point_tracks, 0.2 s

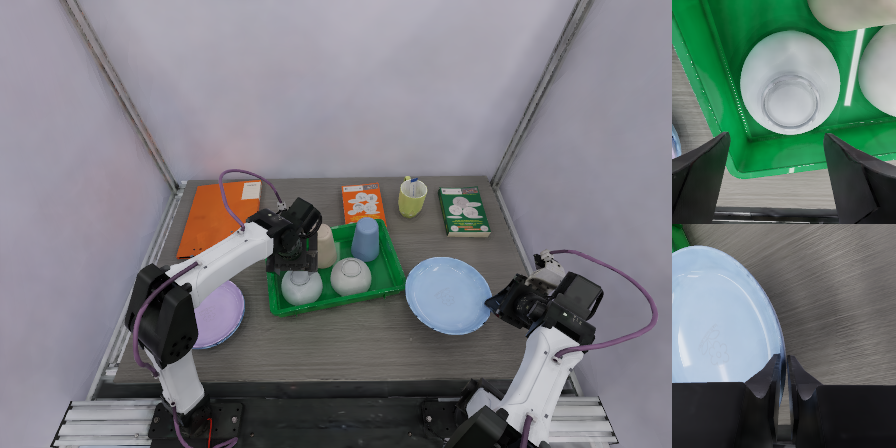R 360 179 778, -9 -17 98, 88 45 16, 5. L -108 118 881, 0 27 96, 100 -1 1, 71. Camera 882, -2 -62 -78
0: (525.7, 326.4, 0.661)
1: (487.9, 299.6, 0.776)
2: (496.6, 304.1, 0.780)
10: (288.4, 261.7, 0.765)
11: (312.0, 268.9, 0.881)
12: (276.9, 269.3, 0.880)

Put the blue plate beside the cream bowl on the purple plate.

0: (513.4, 318.2, 0.647)
1: (477.3, 292.5, 0.763)
2: (484.2, 296.5, 0.767)
10: (280.8, 253.6, 0.743)
11: (306.2, 258.5, 0.862)
12: (270.0, 259.6, 0.861)
